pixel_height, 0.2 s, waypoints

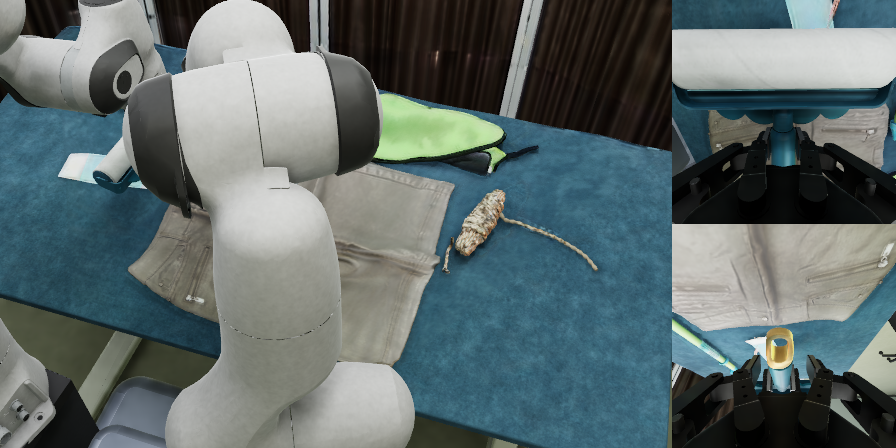R -219 983 882, -61 74 27, -41 -1 -91, 53. L -276 993 912, 13 99 -5, 42 -1 91, 25. Camera 1131, 0 78 62, 100 0 0

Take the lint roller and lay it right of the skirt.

R202176136500499500490 L172165138500500500475
